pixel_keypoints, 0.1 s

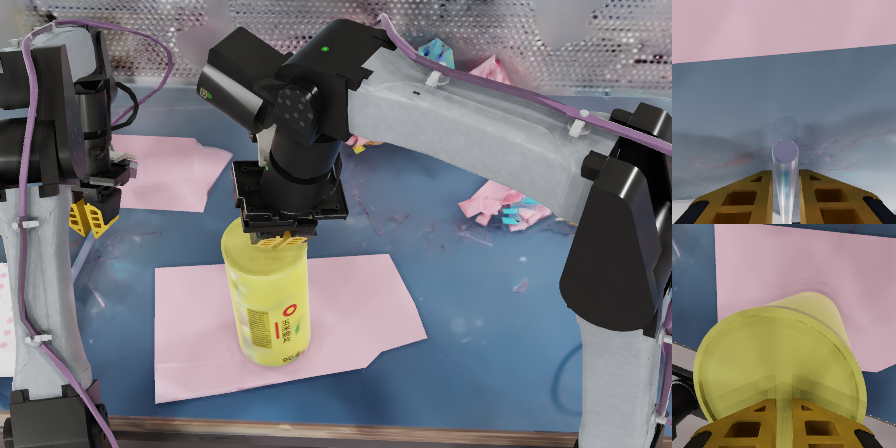R -64 12 760, -25 53 81, 95 -3 32, 3. L -327 5 997, -6 91 40, 99 11 -10, 9. Camera 779, 0 -66 -76

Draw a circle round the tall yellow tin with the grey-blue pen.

R466443526437551521463548521 L229347423261473449247471451
